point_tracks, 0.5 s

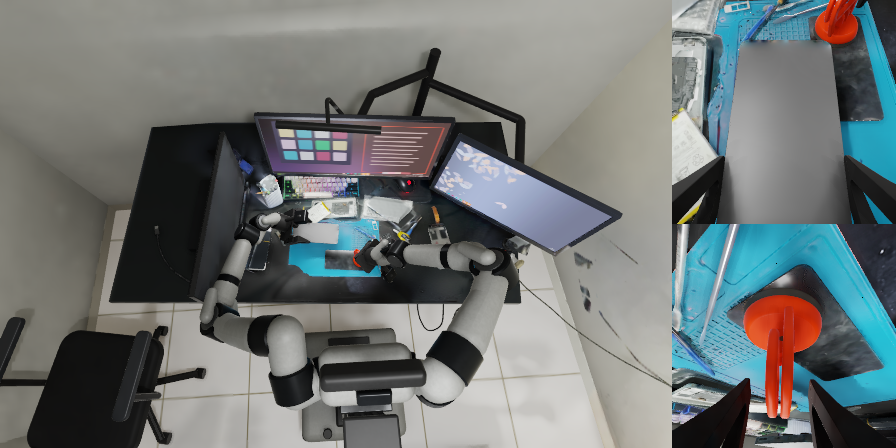R 89 107 1237, -33 3 94, -67 70 -26, 37. L -99 27 1253, 77 29 57, -6 92 -38, 74. Camera 1248, -1 -38 -93
0: (376.3, 256.5, 1.123)
1: (366.6, 248.9, 1.244)
2: (356.1, 260.5, 1.229)
10: (279.0, 221.6, 1.184)
11: (306.8, 244.1, 1.235)
12: (309.3, 219.4, 1.271)

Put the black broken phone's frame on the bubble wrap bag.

0: (376.2, 256.6, 1.122)
1: (367.0, 248.1, 1.244)
2: (354.3, 262.1, 1.225)
10: (279.0, 221.6, 1.184)
11: (307.0, 241.5, 1.239)
12: (309.0, 221.9, 1.267)
